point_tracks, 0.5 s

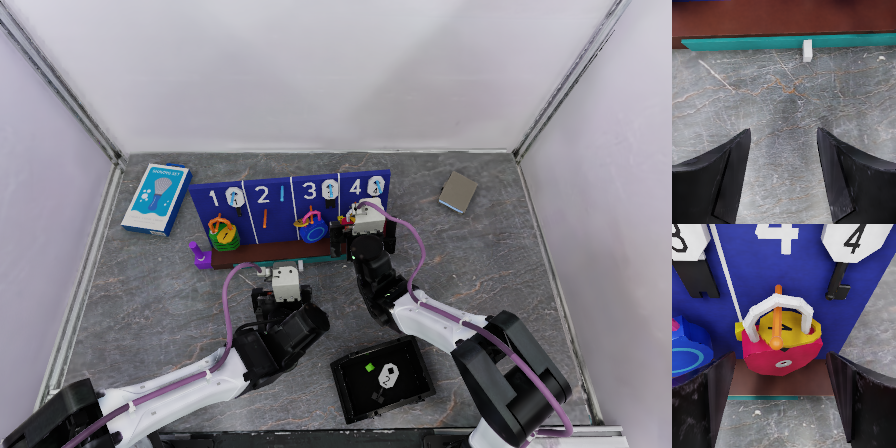R 50 10 866, -11 -70 71, 99 -10 6, 86. L -105 167 811, -8 -46 89, 100 -7 6, 60. Camera 877, 1 -47 -88
0: (367.0, 270.0, 0.781)
1: (334.8, 231.0, 0.863)
2: (381.0, 226.2, 0.869)
10: (284.6, 344.4, 0.705)
11: (305.4, 301.3, 0.813)
12: (267.6, 304.4, 0.809)

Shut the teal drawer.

0: (371.7, 290.2, 0.736)
1: (341.0, 244.9, 0.818)
2: (387.4, 242.2, 0.822)
10: (284.5, 344.4, 0.705)
11: (305.3, 301.2, 0.813)
12: (267.6, 304.4, 0.809)
